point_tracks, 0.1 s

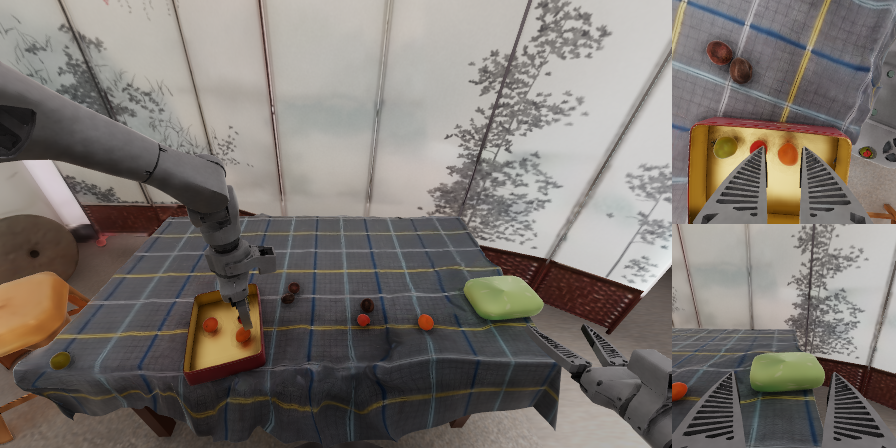R 504 241 615, -2 -34 94, 100 0 2, 119. L -230 239 700, -1 82 57, 36 54 -76, 46. Base. Camera 675, 2 -82 -57
0: (608.8, 375.9, 0.503)
1: (527.7, 330.2, 0.614)
2: (587.9, 329.7, 0.617)
10: (237.8, 284.5, 0.632)
11: (248.3, 327.2, 0.675)
12: (245.5, 306.8, 0.726)
base: (0.000, 0.000, 0.000)

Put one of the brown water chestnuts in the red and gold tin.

10: (241.6, 276.6, 0.634)
11: (252.1, 320.6, 0.676)
12: (248.8, 299.1, 0.730)
